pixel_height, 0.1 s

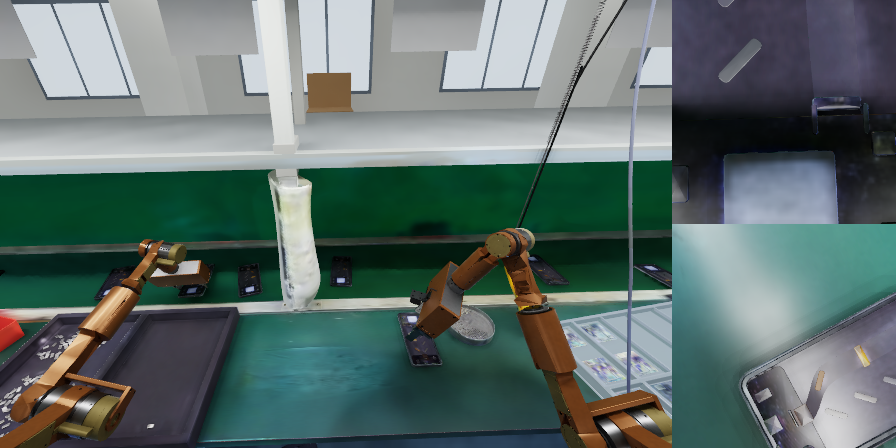R 185 532 470, -38 91 19, 45 0 89, 84. L -497 626 719, -6 87 49, 99 0 10, 80. Base. Camera 660, -1 48 88, 100 2 0

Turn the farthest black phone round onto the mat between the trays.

R414324129500497500499 L190276083503506501489 B500500499
